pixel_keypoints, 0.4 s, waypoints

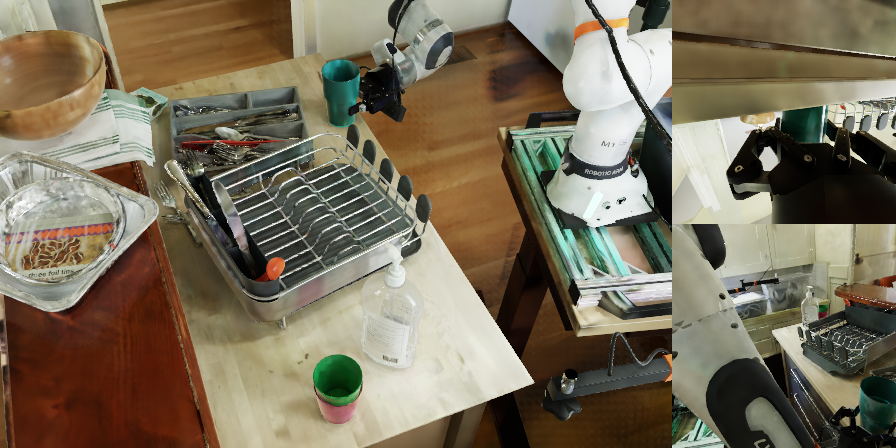R 7 -280 1587, -75 48 -45, 66 55 -51, 71. Camera 1035, 0 -67 -74

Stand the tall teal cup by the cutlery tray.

R539292499494314492509329505
